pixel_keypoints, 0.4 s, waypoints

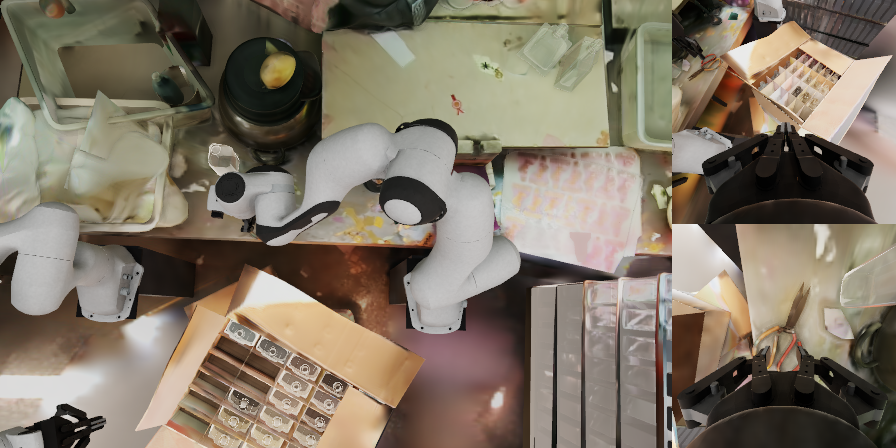R -235 -32 1410, -1 14 99, 11 -98 14, 42. L -531 442 1096, 51 3 86, 22 96 -16, 1. Camera 1456, 0 -17 -99

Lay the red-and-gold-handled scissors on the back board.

R396460526401487524409459524 L207825500263802500261792499
